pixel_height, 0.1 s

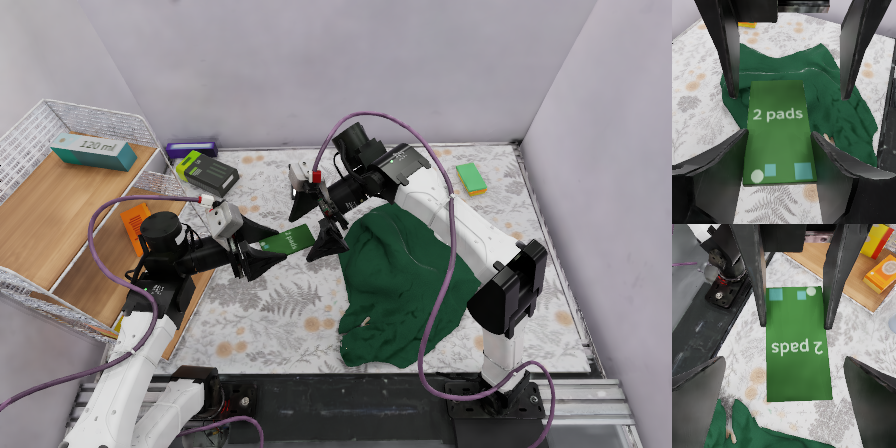R -82 602 367, -85 36 -38, -40 2 91, 92. L -131 613 357, 91 10 39, 40 -3 -92, 52. Camera 903, -2 84 55, 100 3 0

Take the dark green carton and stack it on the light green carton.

R301233296502504497501 L278242298505501499459
